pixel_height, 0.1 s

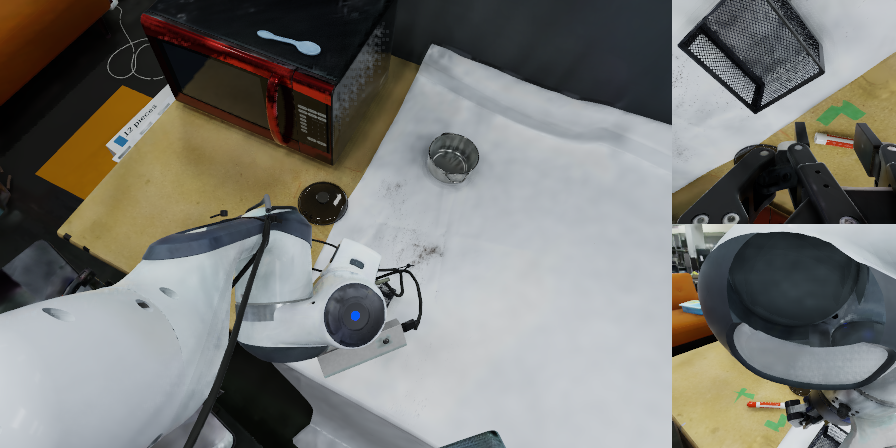R -10 787 260, -10 92 38, -94 5 -35, 39. Camera 943, 0 89 45, 100 0 0

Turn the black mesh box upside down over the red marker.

R346302147516544503501
